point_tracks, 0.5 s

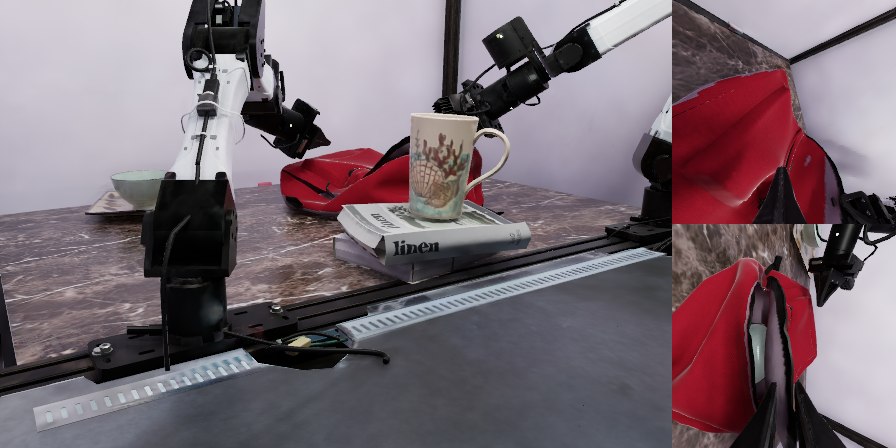R 200 -169 1097, -71 42 57, -33 -91 26, 20. L -23 -167 1198, 64 18 75, 50 -84 -22, 0. Camera 269, -1 -97 -25
0: (501.6, 97.0, 1.028)
1: (449.1, 141.6, 1.091)
2: (441.0, 122.8, 1.102)
10: (282.0, 122.4, 1.109)
11: (326.8, 136.4, 1.196)
12: (321.9, 145.0, 1.201)

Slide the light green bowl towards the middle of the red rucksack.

0: (502.2, 98.1, 1.028)
1: (450.4, 143.4, 1.091)
2: (442.1, 125.2, 1.101)
10: (281.9, 122.3, 1.109)
11: (326.8, 136.4, 1.196)
12: (321.9, 145.0, 1.201)
